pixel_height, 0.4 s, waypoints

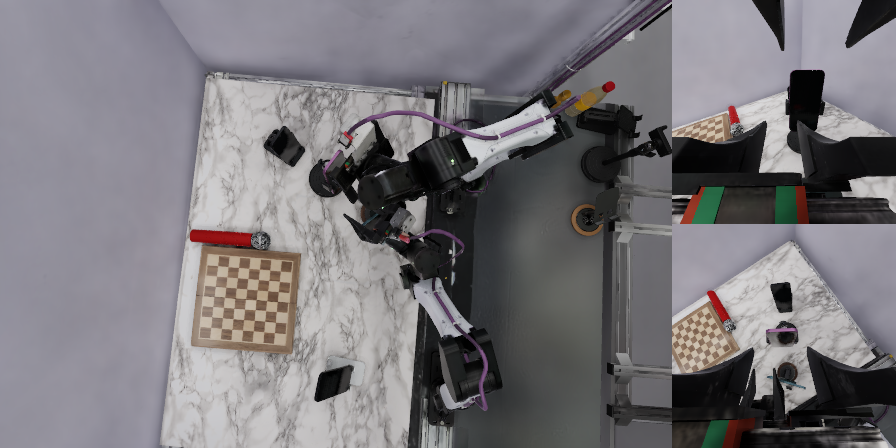R 26 739 191, -68 57 45, 59 7 80, 86. L 45 842 109, -79 -22 57, 57 7 82, 50. Camera 1054, 0 100 8, 100 0 0

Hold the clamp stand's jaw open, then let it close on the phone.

R348165313500500500501 L355209212500500500499
